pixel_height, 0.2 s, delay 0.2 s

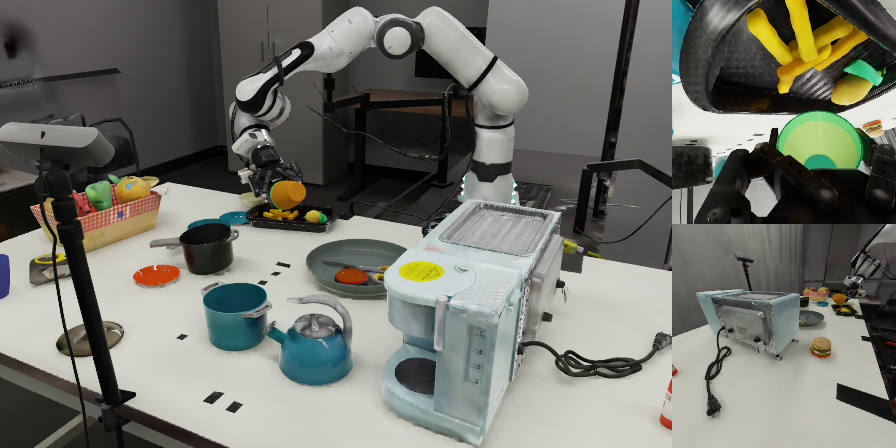R -133 480 1437, 44 61 -66, 89 -22 39, 80. Camera 555, 0 36 93, 100 0 0

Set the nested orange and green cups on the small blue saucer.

R276185113530499509460
